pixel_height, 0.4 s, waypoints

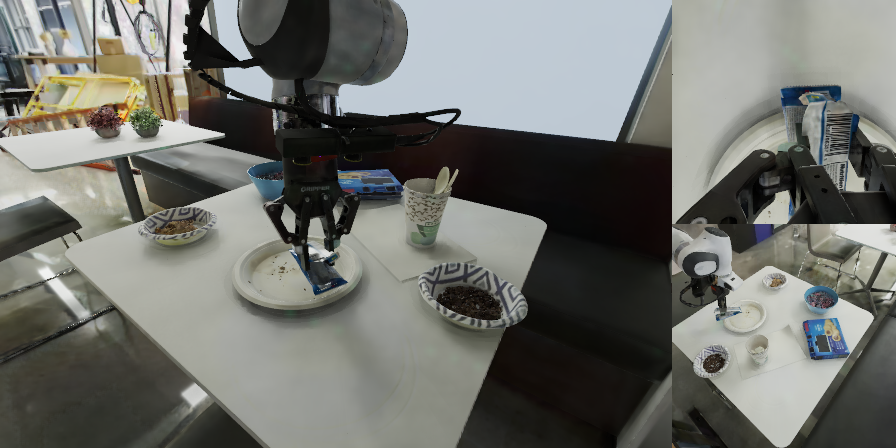R -25 259 400, 7 97 -25, -93 -3 -37, 33. Camera 345, 0 45 89, 100 0 0

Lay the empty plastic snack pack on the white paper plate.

R308246086501499496467
